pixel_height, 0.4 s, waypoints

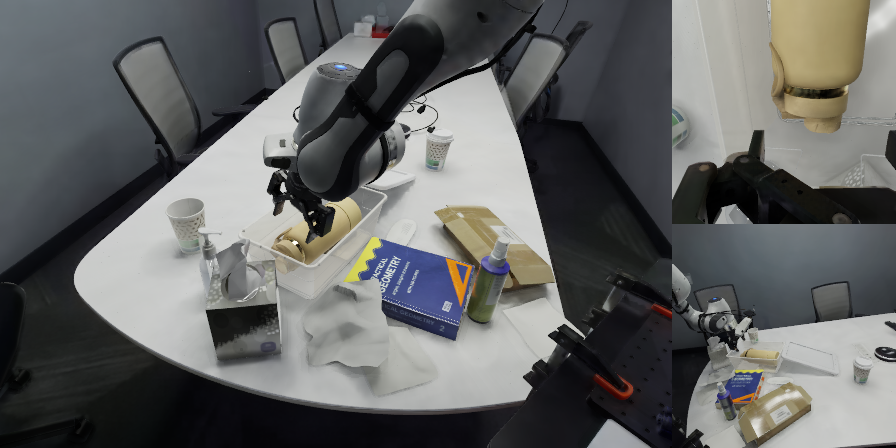R -78 468 652, -25 95 19, 75 32 -58, 88. Camera 606, 1 57 82, 100 -2 0

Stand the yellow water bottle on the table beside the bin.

R280262026500499498500
